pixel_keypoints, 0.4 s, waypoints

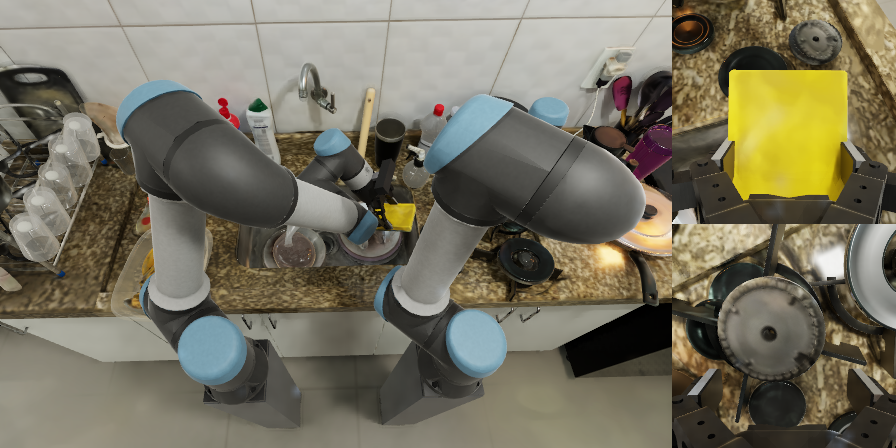R 479 -75 1043, 8 58 81, -42 76 -50, 85. L 151 -25 1035, 58 56 59, -28 82 -50, 65. Camera 998, 0 -52 -85

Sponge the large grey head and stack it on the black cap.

R694409498686436498674477497 L532446501552496510556477491
